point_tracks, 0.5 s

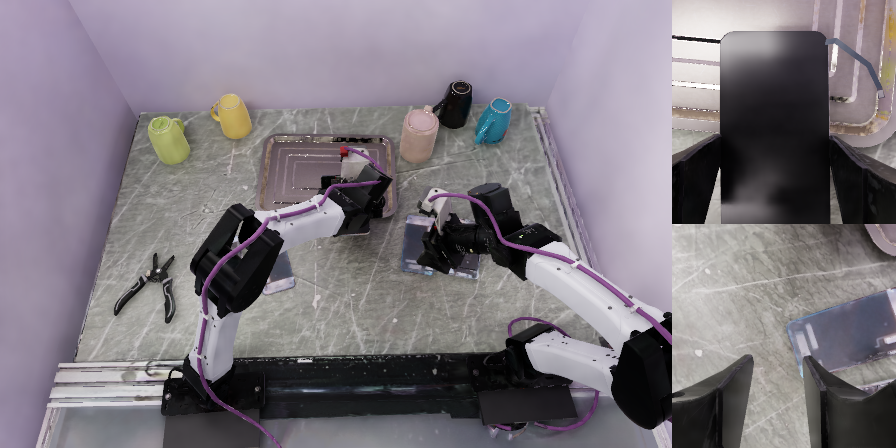R 182 57 940, -70 5 72, 47 -73 50, 39. L 34 -47 1066, -4 -32 95, 100 -6 2, 78. Camera 965, -2 -51 -86
0: (478.6, 251.6, 0.855)
1: (419.4, 262.9, 0.926)
2: (430.0, 241.2, 0.955)
10: (354.3, 220.3, 0.953)
11: (371.5, 202.6, 1.067)
12: (329.6, 205.3, 1.065)

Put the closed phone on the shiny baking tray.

0: (478.6, 251.5, 0.854)
1: (419.3, 262.9, 0.925)
2: (430.1, 240.8, 0.955)
10: (363.7, 184.9, 0.994)
11: (375.5, 171.2, 1.104)
12: (352.2, 171.1, 1.108)
